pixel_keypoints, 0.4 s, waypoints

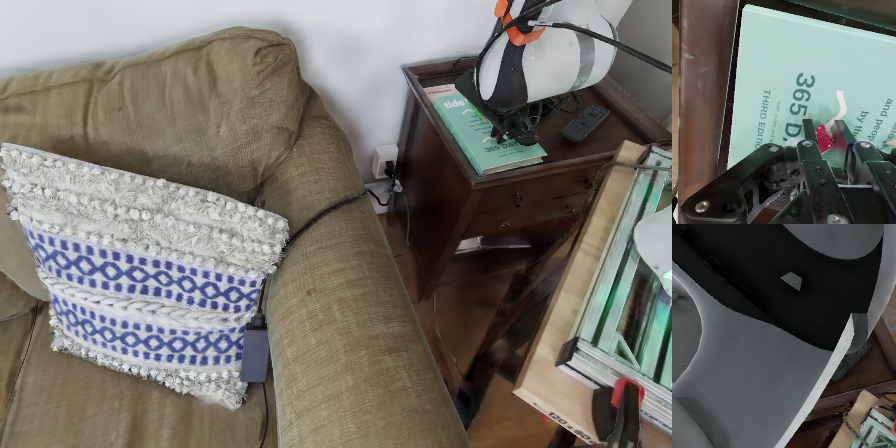R 358 -195 801, 17 45 88, -45 -76 47, 19. Camera 593, 0 -57 -82

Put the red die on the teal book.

R676306500666373505659362496
